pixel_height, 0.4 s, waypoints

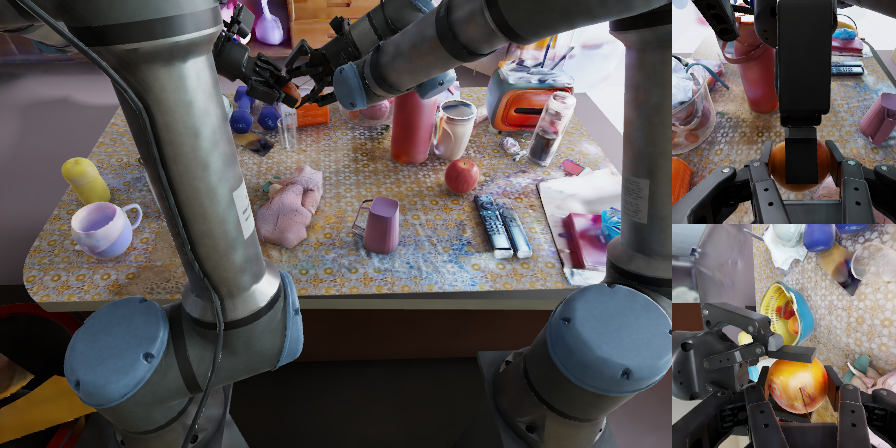R -102 438 777, -82 57 -2, 57 82 1, 51. L -95 440 776, 82 57 2, 2 -1 -100, 49. Camera 657, -1 73 68, 100 1 0

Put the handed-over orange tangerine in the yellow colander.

R290094219500500500525 L293095217500500500459
